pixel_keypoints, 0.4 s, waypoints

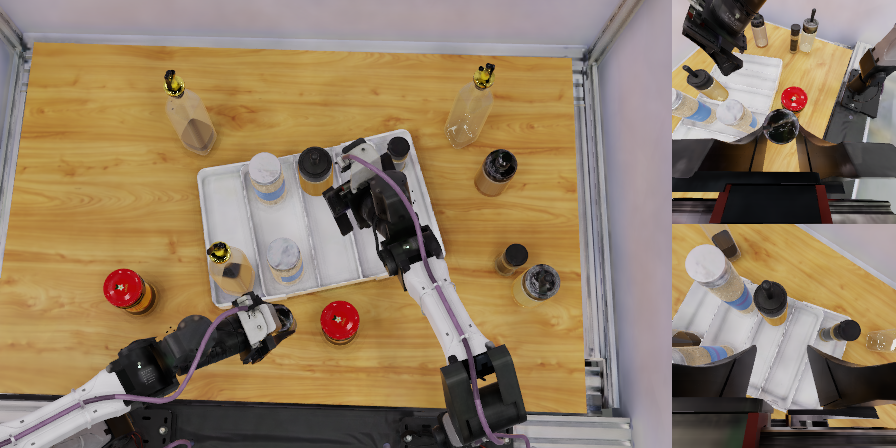R 32 -57 1380, -46 -50 73, 83 -54 15, 80. L -85 155 1262, 86 -29 43, 41 88 -23, 40. Camera 1465, 0 -25 -97

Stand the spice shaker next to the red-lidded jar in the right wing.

R622571445563530455619495454 L413634452482587460464554456
